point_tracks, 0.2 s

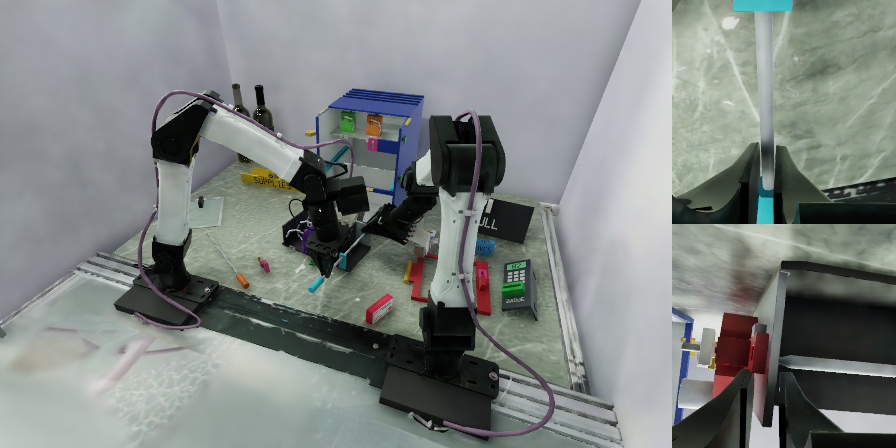R 88 14 972, -50 53 69, -37 59 -72, 9. L -20 107 848, 17 71 68, 84 25 -47, 6. Camera 627, 0 -82 -58
0: (396.1, 204.1, 0.889)
1: (370.4, 226.2, 0.982)
2: (367.1, 232.7, 0.961)
10: (316.5, 234.4, 0.765)
11: (332.0, 271.5, 0.842)
12: (322.9, 268.1, 0.854)

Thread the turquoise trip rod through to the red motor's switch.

0: (396.4, 205.6, 0.891)
1: (371.4, 228.7, 0.983)
2: (368.3, 234.8, 0.963)
10: (320.3, 231.8, 0.775)
11: (334.4, 268.3, 0.852)
12: (327.3, 265.7, 0.862)
